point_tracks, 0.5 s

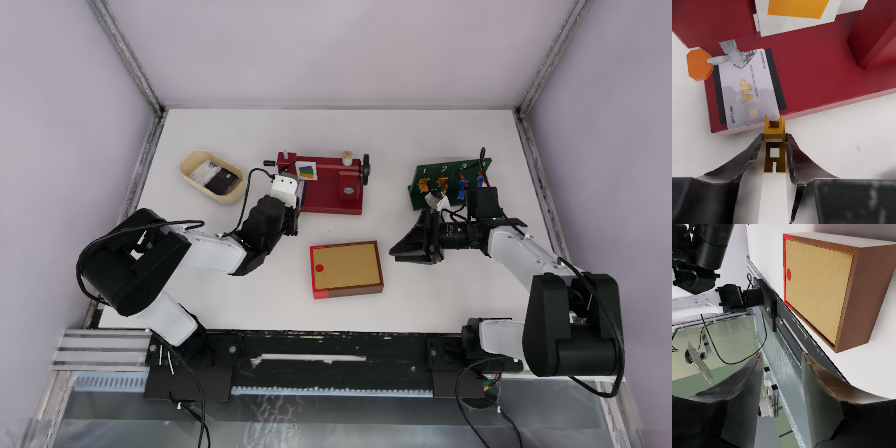R 139 59 807, -90 4 42, 40 41 82, 30. L -110 -35 946, 29 -56 78, 95 28 -15, 14. Camera 874, -1 -48 -88
0: (458.0, 250.9, 0.756)
1: (397.1, 247.1, 0.787)
2: (403.1, 255.2, 0.828)
10: (272.9, 237.9, 0.852)
11: (299.0, 211.9, 0.943)
12: (286.5, 208.3, 0.948)

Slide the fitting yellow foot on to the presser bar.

0: (458.0, 250.9, 0.757)
1: (397.1, 247.1, 0.787)
2: (403.1, 255.2, 0.828)
10: (280.1, 226.9, 0.866)
11: (292.9, 196.0, 0.955)
12: (285.1, 195.5, 0.956)
